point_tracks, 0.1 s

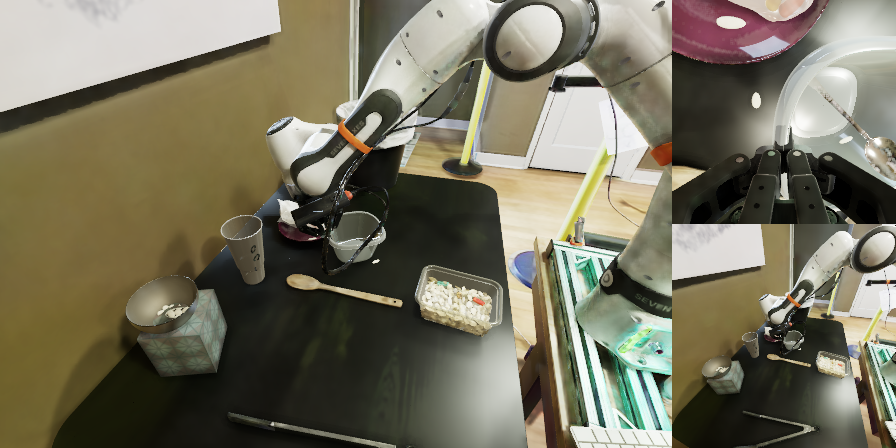R -19 40 905, 29 73 62, 91 -41 4, 4. Camera 637, -3 -80 -59
0: (314.6, 205.2, 0.831)
1: (325.1, 240.0, 0.905)
2: (333.0, 236.5, 0.906)

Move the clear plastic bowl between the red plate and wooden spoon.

0: (314.3, 205.1, 0.833)
1: (325.6, 239.1, 0.908)
2: (332.2, 236.1, 0.908)
